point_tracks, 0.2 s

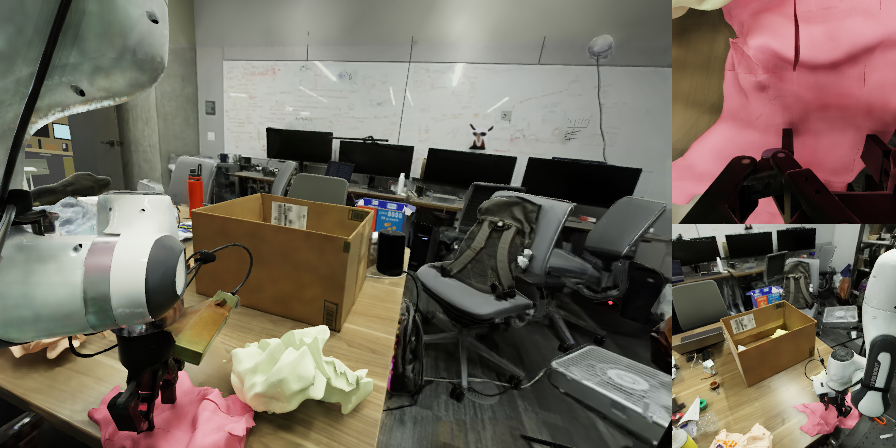R -276 294 428, -7 97 25, 1 25 -97, 48. Camera 464, 9 -96 -26
0: (151.0, 347.7, 0.398)
1: (170.9, 395.0, 0.461)
2: (143.6, 435.7, 0.395)

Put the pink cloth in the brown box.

0: (145.4, 351.3, 0.398)
1: (166.1, 396.7, 0.463)
2: (137.9, 437.9, 0.397)
